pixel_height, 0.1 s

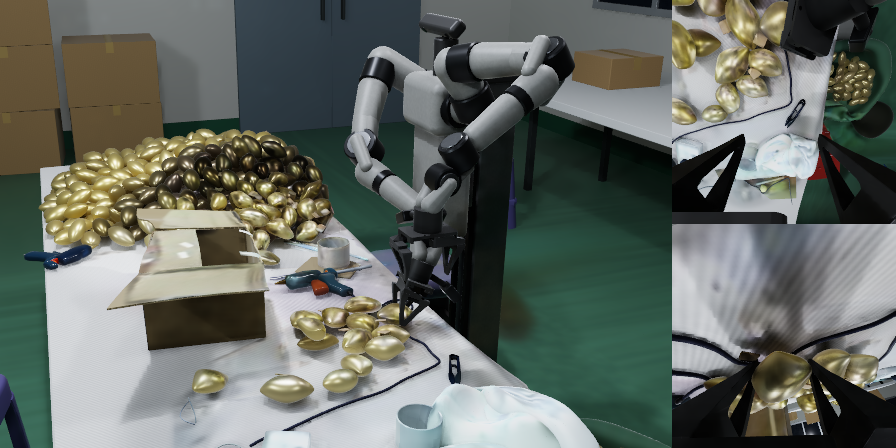R 144 800 1587, -36 91 -22, 14 -18 -97, 60. L 180 633 1454, 0 100 -2, 94 0 35, 89. Camera 828, 0 34 94, 100 0 0

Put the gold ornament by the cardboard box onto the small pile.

R401317026502500500494 L426272195
